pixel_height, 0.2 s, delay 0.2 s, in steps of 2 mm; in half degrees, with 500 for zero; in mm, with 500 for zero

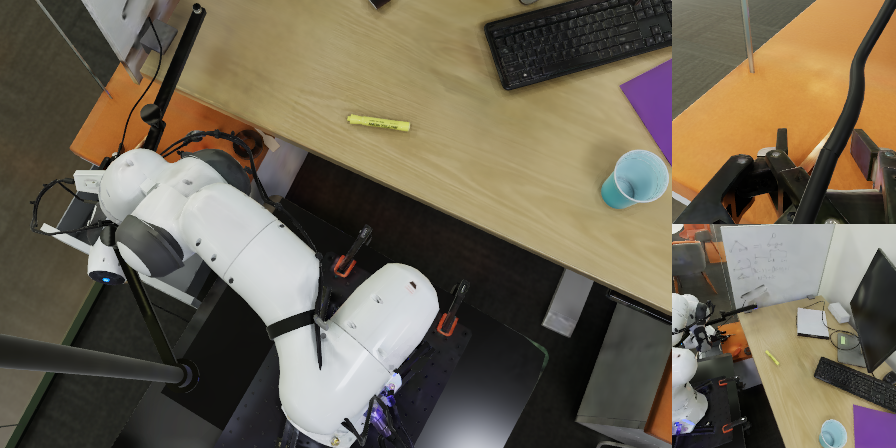R -446 1594 528, -1 41 91, 100 1 0, 53. Camera 2156, 0 98 22, 100 0 0

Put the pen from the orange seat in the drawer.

R137149272495501499460
